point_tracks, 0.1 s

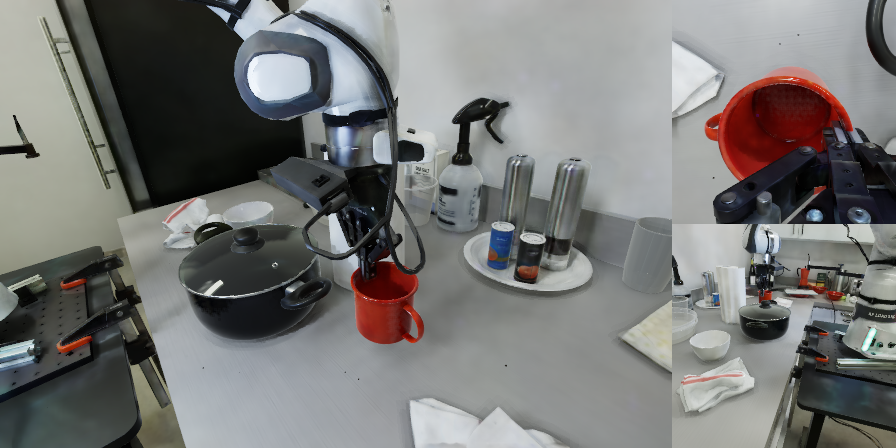R 46 70 483, 7 90 43, -50 -34 80, 4. Camera 409, -9 -90 -44
0: (364.8, 194.2, 0.432)
1: (372.6, 275.7, 0.474)
2: (363.3, 268.3, 0.493)

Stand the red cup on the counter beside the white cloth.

0: (369.2, 217.8, 0.443)
1: (376.8, 294.3, 0.487)
2: (369.0, 287.5, 0.503)
